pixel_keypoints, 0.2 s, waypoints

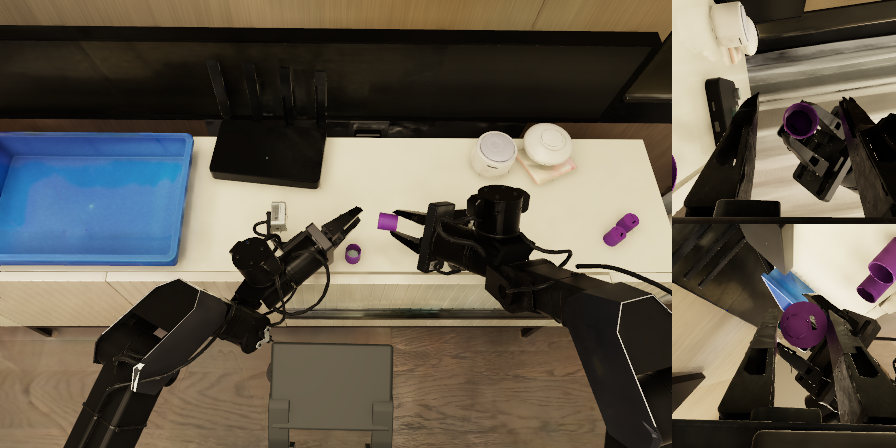R 101 1 820, -69 -28 67, -13 96 26, 27. L 28 -9 830, 76 -62 20, 0 -31 -95, 46. Camera 854, 2 -44 -90

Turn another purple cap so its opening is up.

R626536503563484503559518501 L463563499521482497519503502
